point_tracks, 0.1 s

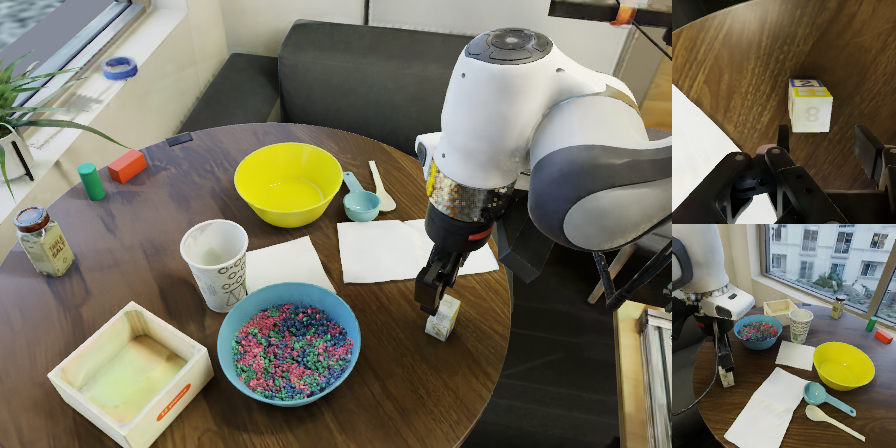R 132 89 718, -4 70 71, -54 58 -61, 51. Camera 651, 0 -71 -71
0: (457.0, 227.5, 0.633)
1: (450.1, 275.3, 0.740)
2: (426.5, 311.5, 0.697)

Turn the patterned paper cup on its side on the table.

0: (419.8, 194.3, 0.609)
1: (409.9, 245.3, 0.719)
2: (386.5, 282.6, 0.673)
